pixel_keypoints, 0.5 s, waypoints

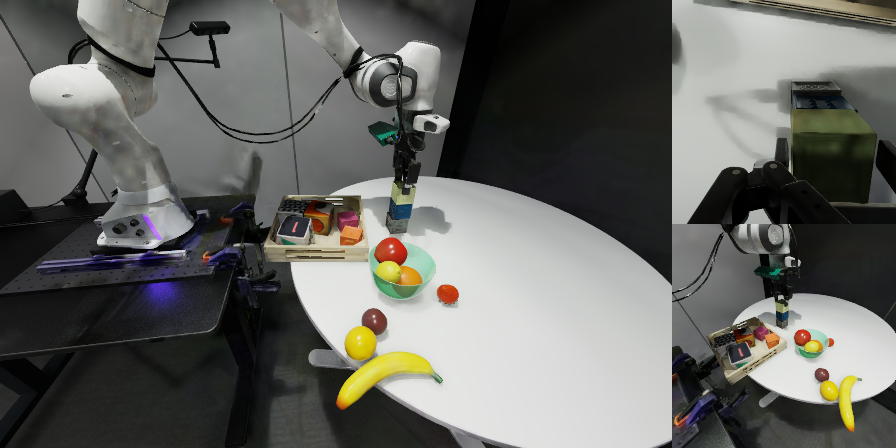R 194 -109 751, 0 83 56, -11 -55 83, 68. Camera 478, 0 -83 -56

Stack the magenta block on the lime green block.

R532384486532456482525435493
